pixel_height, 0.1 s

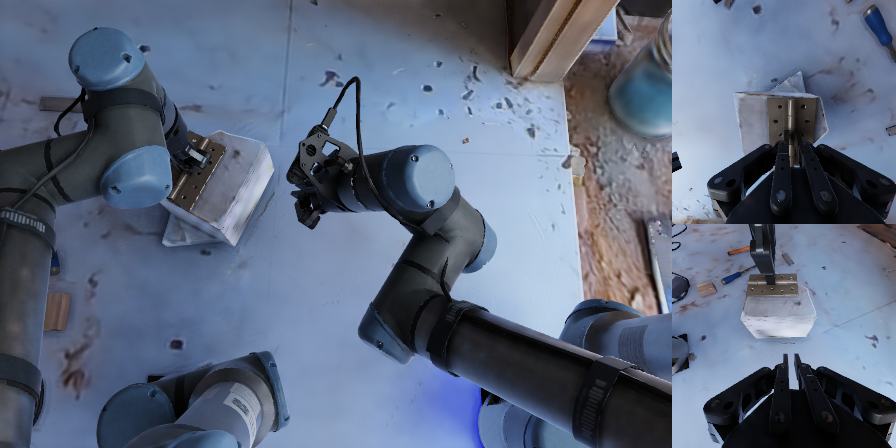R -67 794 294, -53 81 25, 43 0 90, 12. L -262 799 342, 0 100 0, -90 0 43, 11. Camera 973, -1 96 29, 100 1 0

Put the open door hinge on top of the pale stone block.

R301191178500500500501 L187167170500500500489
